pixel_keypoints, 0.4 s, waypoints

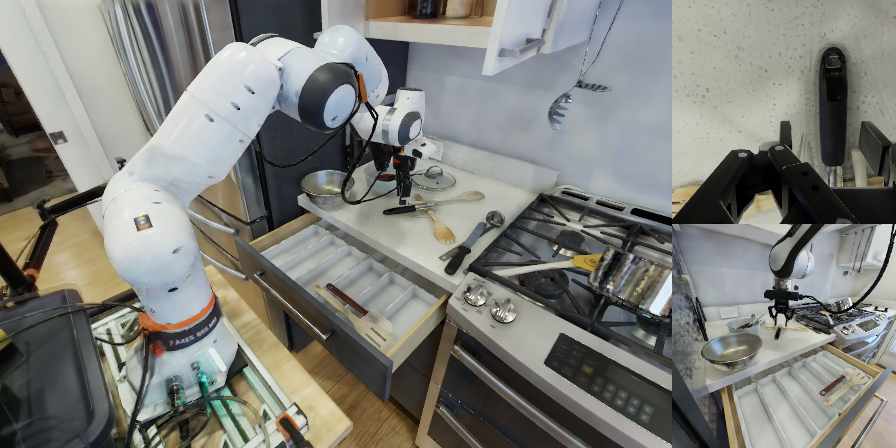R 216 -86 1092, 4 81 58, -1 -58 81, 52. Camera 637, -2 -82 -58

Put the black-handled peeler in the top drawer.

R571422535570479529565460535
